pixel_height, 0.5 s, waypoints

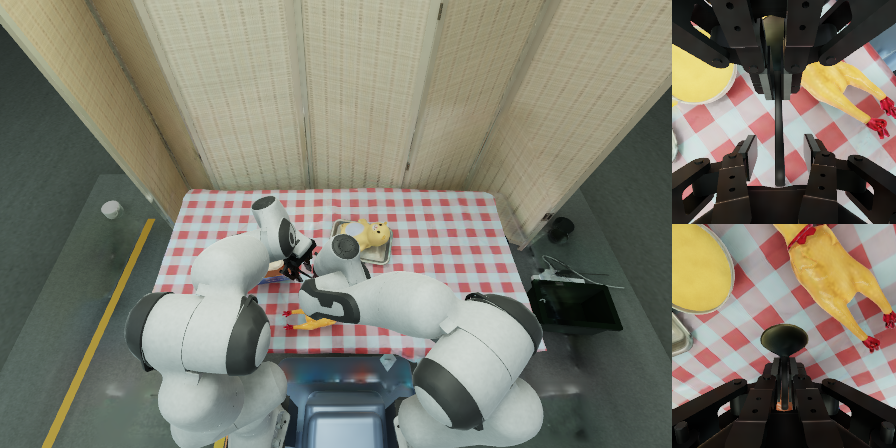R -65 1023 471, -26 95 18, -57 0 -82, 6. L -112 1043 503, 26 95 -18, -57 0 -82, 40. Camera 1198, 0 83 56, 100 0 0

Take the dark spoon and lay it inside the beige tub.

R318280173500500499494 L304273155500500500501
